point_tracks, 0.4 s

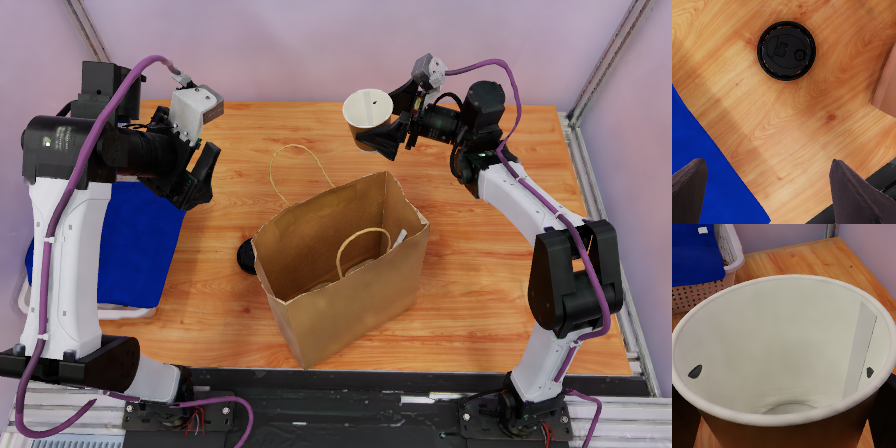R 61 -186 871, -94 -30 13, 32 -80 50, 79. L -217 -65 746, 39 -4 92, 76 58 -30, 61. Camera 959, 0 -51 -86
0: (436.3, 138.1, 0.856)
1: (362.3, 139.3, 0.847)
2: (378.4, 100.3, 0.896)
10: (132.1, 177.6, 0.635)
11: (211.4, 196.3, 0.734)
12: (175.4, 167.0, 0.758)

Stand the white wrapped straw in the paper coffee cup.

0: (436.2, 138.1, 0.856)
1: (362.3, 139.2, 0.847)
2: (378.4, 100.4, 0.896)
10: (172.1, 161.2, 0.585)
11: (262.5, 176.6, 0.665)
12: (233.2, 145.7, 0.694)
